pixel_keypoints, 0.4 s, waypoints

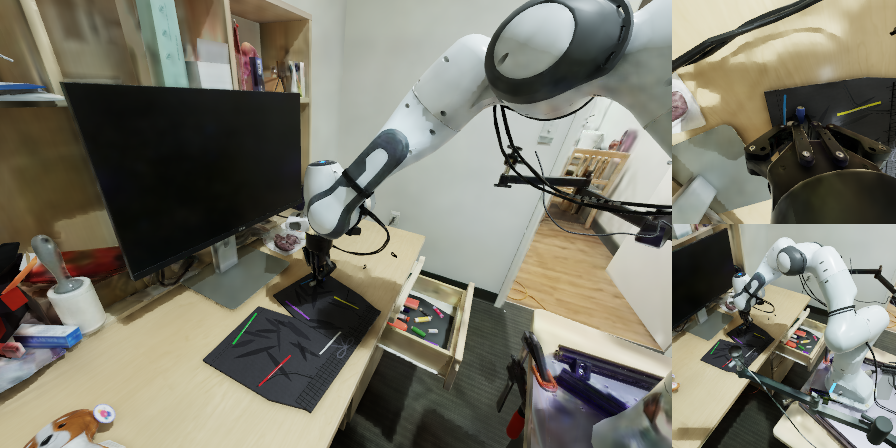R -53 161 782, -6 89 46, 63 39 -68, 14. Camera 526, 6 -89 -45

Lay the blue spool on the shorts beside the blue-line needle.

R484524490478570498488583483
